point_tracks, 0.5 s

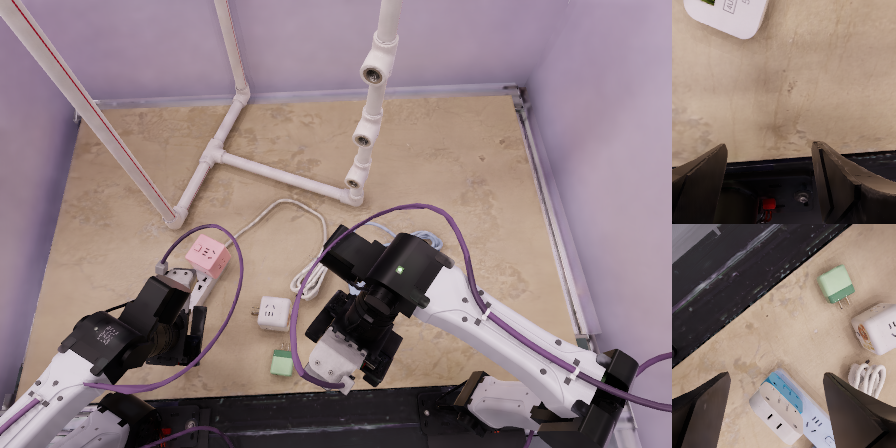R 20 191 692, -38 73 57, -82 -55 17, 69. L -289 230 812, 0 15 99, 100 8 -1, 65. Camera 909, 0 -41 -91
0: (382.4, 297.4, 0.623)
1: (372.2, 363.2, 0.684)
2: (325.7, 329.3, 0.699)
10: (152.3, 359.2, 0.694)
11: (202.1, 351.0, 0.812)
12: (156.1, 347.4, 0.813)

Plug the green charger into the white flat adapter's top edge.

0: (315.3, 342.5, 0.609)
1: (335.9, 379.3, 0.702)
2: (286.0, 356.3, 0.714)
10: (151.7, 358.1, 0.688)
11: (204.4, 348.0, 0.806)
12: (158.0, 343.9, 0.809)
